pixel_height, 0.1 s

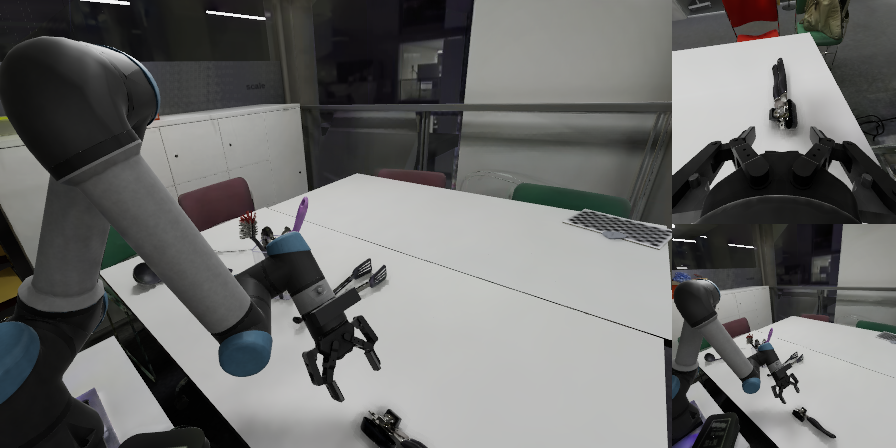R 10 508 413, 44 76 -47, -77 5 -64, 85. Camera 587, -3 41 91, 100 6 0

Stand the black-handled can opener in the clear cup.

R364389074494497501501
